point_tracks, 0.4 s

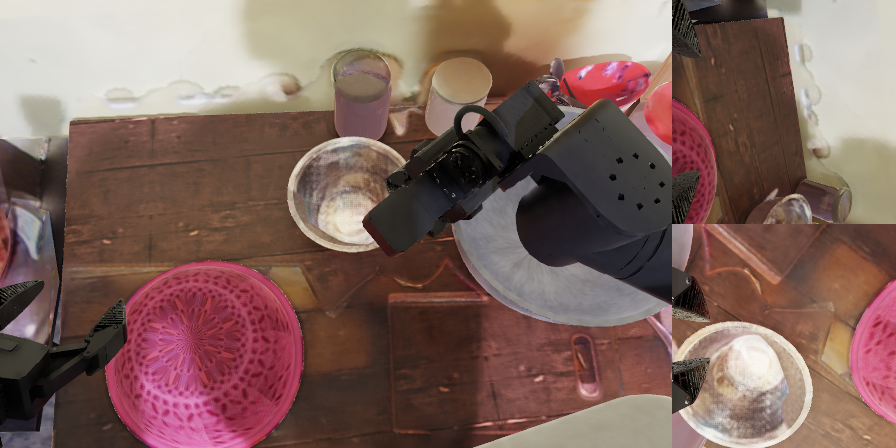R 90 -19 746, -22 22 95, -63 -77 4, 31. L -282 73 674, 21 -49 85, 97 20 -12, 92. Camera 819, 0 -42 -91
0: (445.6, 180.7, 0.632)
1: (421.0, 224.6, 0.745)
2: (394.8, 192.8, 0.747)
10: (15.8, 361.3, 0.572)
11: (132.5, 299.5, 0.667)
12: (40.7, 278.1, 0.681)

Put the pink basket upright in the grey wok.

0: (446.1, 178.5, 0.630)
1: (421.1, 222.0, 0.744)
2: (394.9, 190.0, 0.745)
